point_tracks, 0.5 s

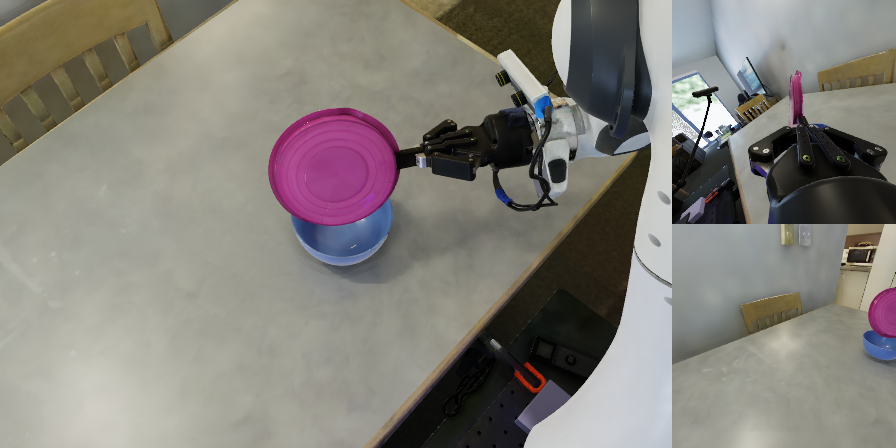R 91 -88 928, -98 17 -1, -11 -56 82, 1. Camera 950, 0 -49 -87
0: (493.3, 142.5, 0.930)
1: (406.1, 162.0, 0.920)
2: (403.0, 154.2, 0.937)

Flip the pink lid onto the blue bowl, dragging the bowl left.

0: (492.1, 142.5, 0.933)
1: (404.5, 155.7, 0.919)
2: (403.4, 161.2, 0.938)
